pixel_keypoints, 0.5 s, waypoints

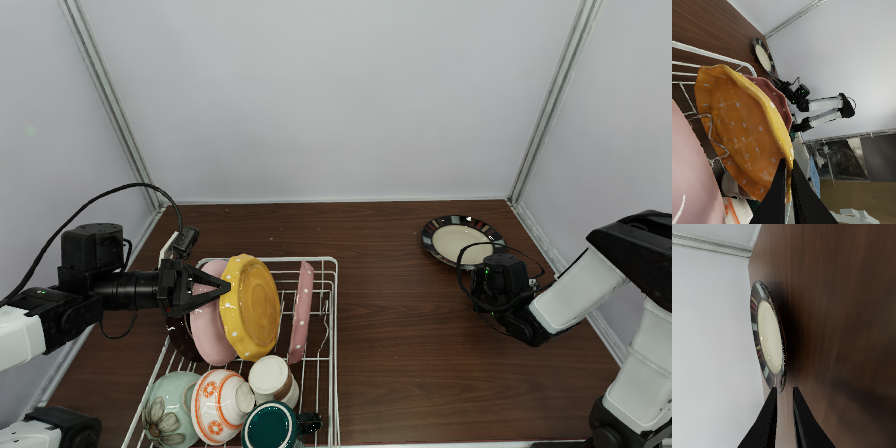R 334 122 811, 9 -21 97, -1 98 21, 15. L -186 105 565, 94 3 33, 30 -49 -82, 5. Camera 657, -1 -77 -63

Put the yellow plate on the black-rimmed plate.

R659608500642564498640588501 L304595495387588496387594490
